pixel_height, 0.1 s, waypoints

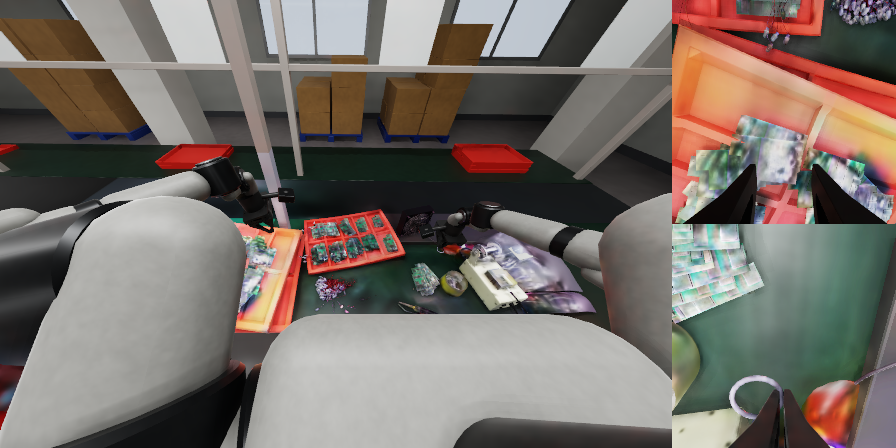R 405 570 440, 2 100 2, -3 -2 100, 2. L -198 419 394, 19 98 5, 27 0 -96, 29. Base. Camera 669, 1 72 70, 100 -1 0

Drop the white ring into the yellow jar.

R444248109497501499498 L270227250500500500499 B500500501
